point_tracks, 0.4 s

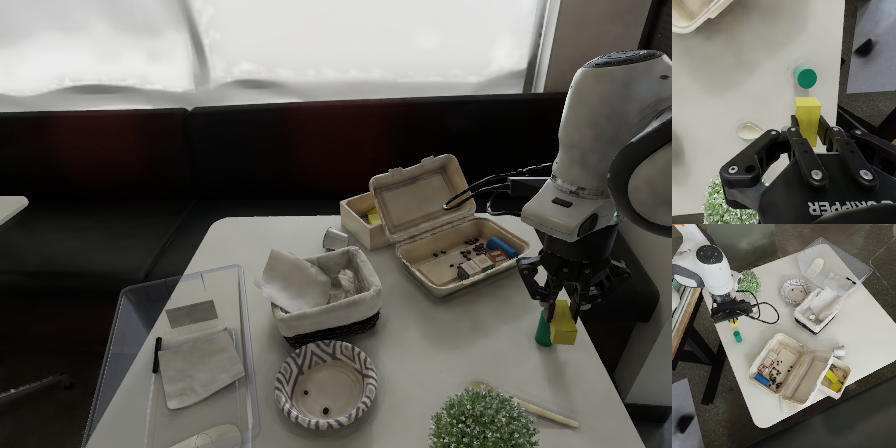R 318 126 614, 9 85 52, 98 2 -21, 28. Camera 581, -8 -83 -56
0: (577.6, 242.9, 0.552)
1: (542.4, 311.9, 0.619)
2: (579.4, 314.1, 0.609)

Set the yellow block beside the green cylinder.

0: (585.0, 274.9, 0.561)
1: (557.4, 338.2, 0.628)
2: (571.9, 338.3, 0.627)
